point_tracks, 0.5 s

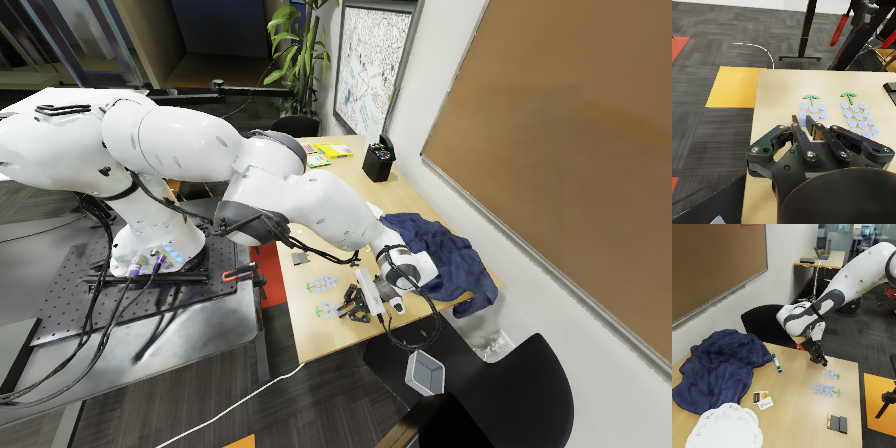R 21 307 707, -75 57 33, -30 -74 60, 21. Camera 754, 10 -68 -73
0: (369.9, 296.7, 0.667)
1: (344.0, 318.5, 0.695)
2: (340.2, 306.7, 0.719)

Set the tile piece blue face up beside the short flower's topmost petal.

0: (370.1, 296.2, 0.671)
1: (343.4, 315.5, 0.702)
2: (341.6, 309.8, 0.715)
